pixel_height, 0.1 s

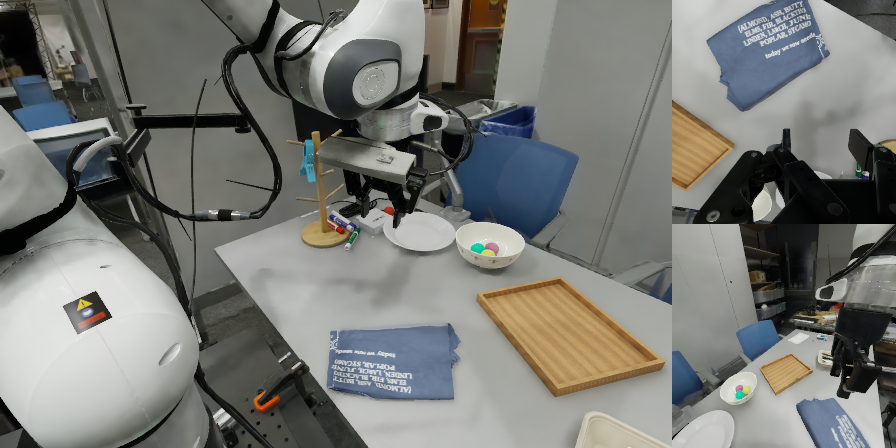R 59 316 570, -3 98 17, -85 -12 51, 59. Camera 631, -3 50 87, 100 7 0

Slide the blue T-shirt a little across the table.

R394234282497494497501
